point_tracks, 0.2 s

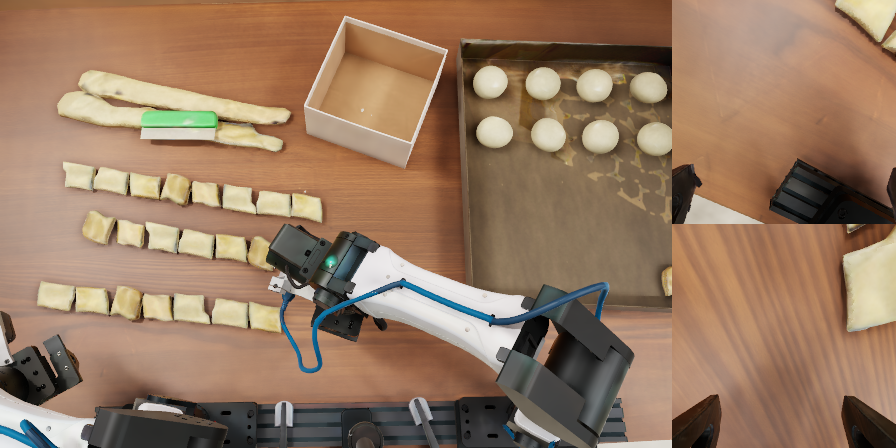R 16 119 854, 2 29 96, 33 -91 26, 62. L -401 211 766, -8 13 99, 86 -50 13, 94. Camera 919, -1 -29 -96
0: (346.2, 289.3, 0.739)
1: (337.6, 329.4, 0.843)
2: (355.2, 277.9, 0.864)
10: (-8.5, 395.5, 0.647)
11: (76.8, 358.0, 0.773)
12: (-2.0, 403.2, 0.758)

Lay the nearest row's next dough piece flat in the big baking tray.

0: (314.6, 293.4, 0.742)
1: (310.9, 333.8, 0.846)
2: (325.7, 280.4, 0.869)
10: (-8.4, 395.4, 0.647)
11: (77.0, 357.9, 0.773)
12: (-1.9, 403.1, 0.758)
